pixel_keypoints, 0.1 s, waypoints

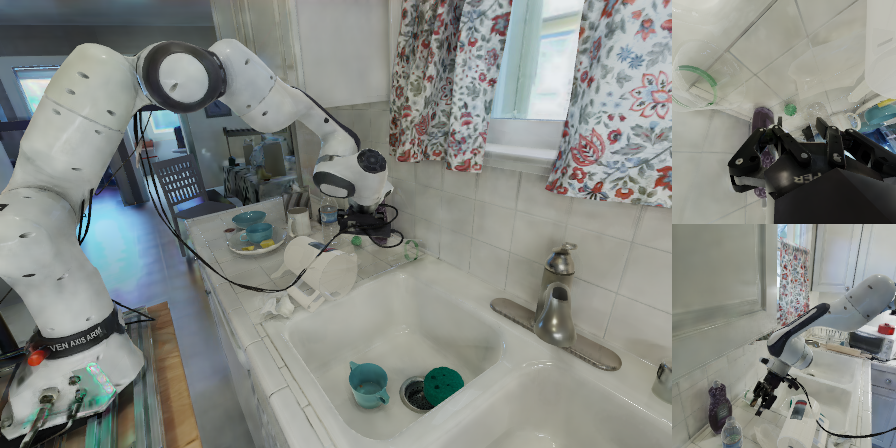R 70 16 1053, -2 46 89, -100 -8 1, 63. Camera 532, -8 -92 -39

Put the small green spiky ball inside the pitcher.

R519477542531508531509508535
